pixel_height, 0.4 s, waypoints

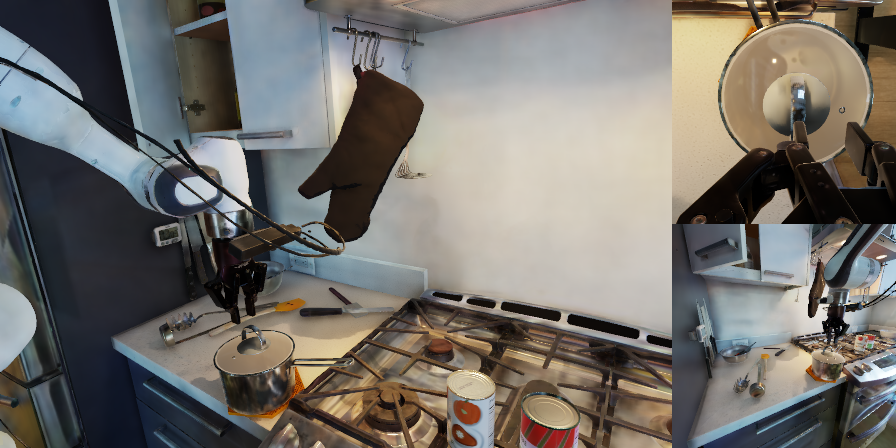R -215 365 735, 0 100 -1, -61 0 -79, 35. Camera 568, -2 26 97, 100 8 0

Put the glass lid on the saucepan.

R244313204500500500501
